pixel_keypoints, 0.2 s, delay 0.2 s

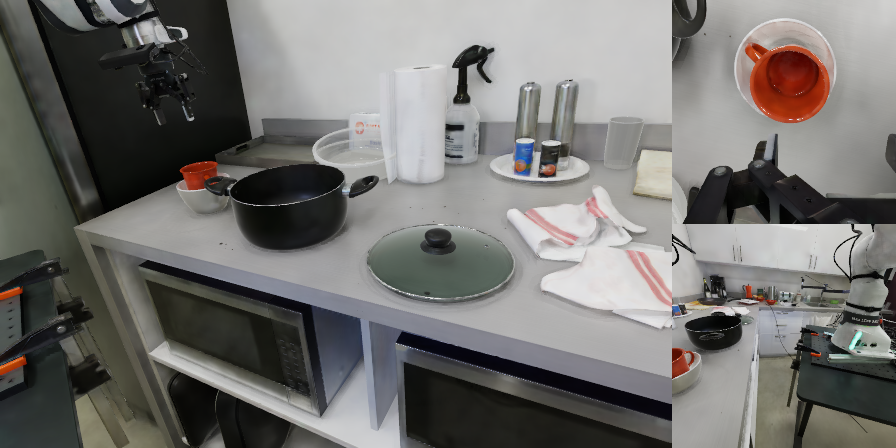R -386 -248 978, 19 88 44, -94 3 34, 79. Camera 385, -10 -90 -43

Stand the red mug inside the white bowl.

R317252481354330478317337479
